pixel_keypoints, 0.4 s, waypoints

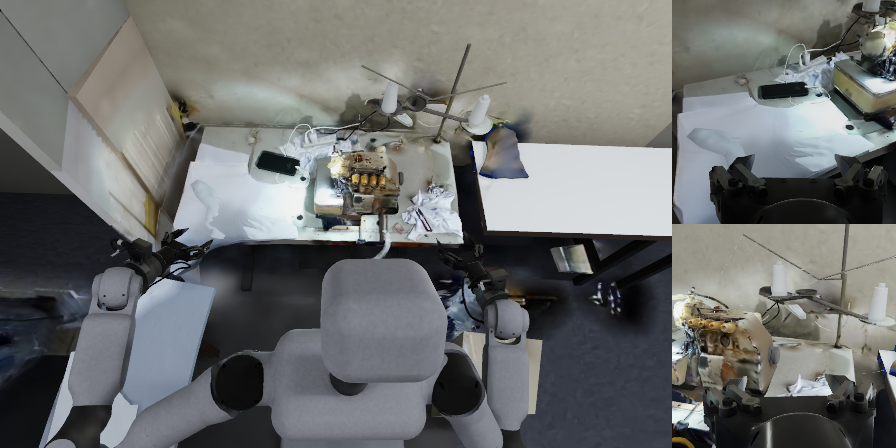R 349 38 1131, -26 -67 70, 96 -23 13, 88. L -409 32 1120, 34 -39 85, 91 36 -20, 88. Camera 1335, 0 -48 -88

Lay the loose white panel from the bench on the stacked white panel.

L325550494369537499343515497
